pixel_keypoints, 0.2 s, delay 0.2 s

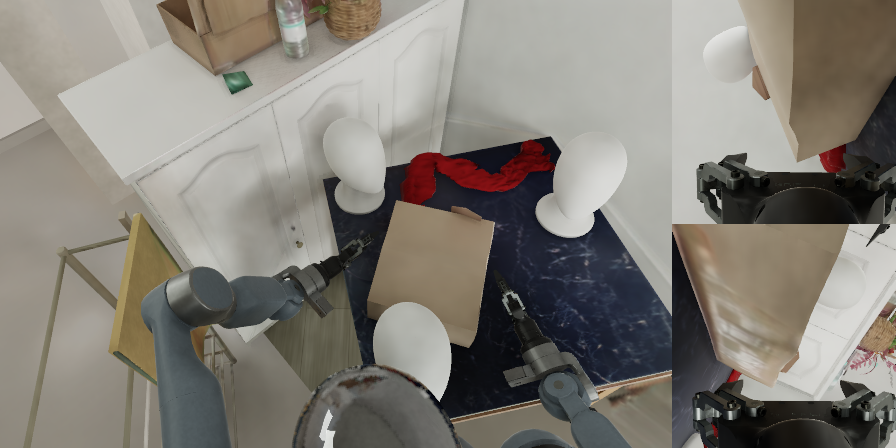R 400 133 1085, -24 -76 60, -46 -46 -76, 103. L 98 41 1178, 77 -48 42, -24 40 89, 103. Camera 1117, -8 -57 -82

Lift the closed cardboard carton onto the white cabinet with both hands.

R677642504658590501649564507 L508561497536536495550512501
